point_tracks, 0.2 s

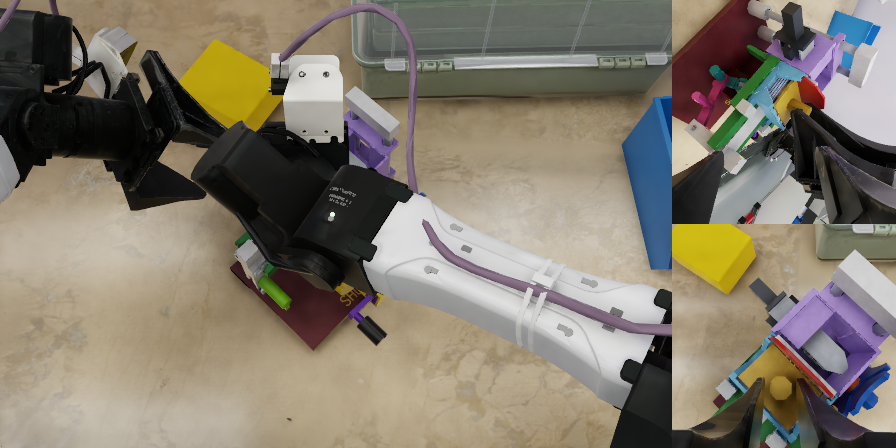R -26 -51 742, 0 -50 86, 100 -1 -1, 26. L -129 -62 730, 72 -1 69, 55 -59 -59, 76. Camera 849, -1 -37 -93
0: (306.3, 234.1, 0.638)
1: (288.7, 174.9, 0.742)
2: (333.1, 174.3, 0.742)
10: (97.5, 156.9, 0.647)
11: (231.4, 132.0, 0.702)
12: (189.5, 192.4, 0.758)

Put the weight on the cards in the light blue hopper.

0: (304.8, 239.8, 0.628)
1: (285.1, 178.4, 0.731)
2: (334.6, 178.0, 0.731)
10: (97.5, 157.0, 0.647)
11: (231.5, 132.0, 0.702)
12: (189.4, 192.6, 0.758)
